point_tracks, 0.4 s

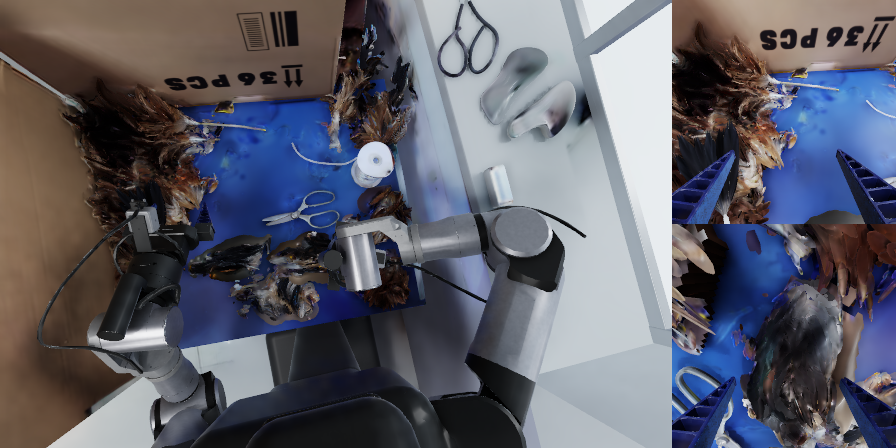R -5 85 878, -9 10 99, -13 98 -11, 103. L -339 -38 707, -7 -77 63, 100 -4 6, 103. Camera 919, 8 -9 -99
0: (338.6, 255.4, 0.759)
1: (337.3, 233.0, 0.885)
2: (331.2, 278.6, 0.871)
10: (164.6, 252.4, 0.631)
11: (208.3, 205.5, 0.711)
12: (149.8, 207.4, 0.703)

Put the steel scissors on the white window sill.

0: (324.8, 238.7, 0.719)
1: (322.2, 219.7, 0.843)
2: (321.6, 262.0, 0.833)
10: (164.5, 252.4, 0.631)
11: (208.2, 205.5, 0.710)
12: (149.7, 207.4, 0.703)
